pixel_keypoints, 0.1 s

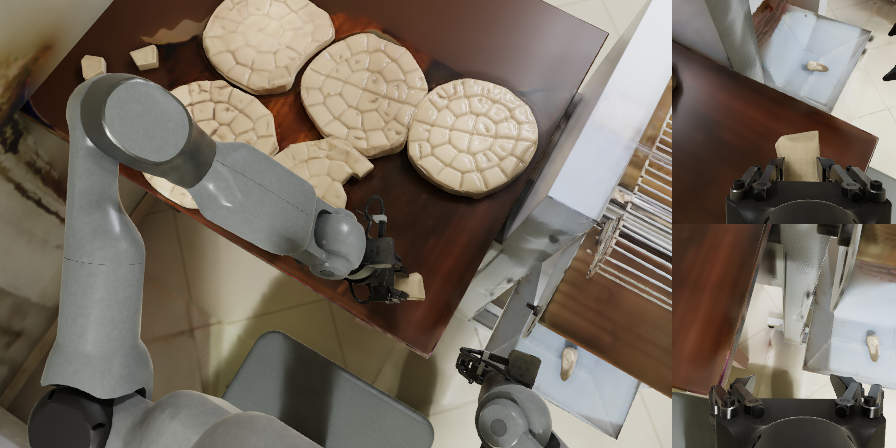R 275 246 1134, 12 -5 99, 95 30 -10, 81. L 129 115 1165, 50 29 82, -4 95 -31, 35. Camera 1217, 0 -31 -95

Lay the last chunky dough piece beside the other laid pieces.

R661735500624691500682720500 L538560504567599505566561504
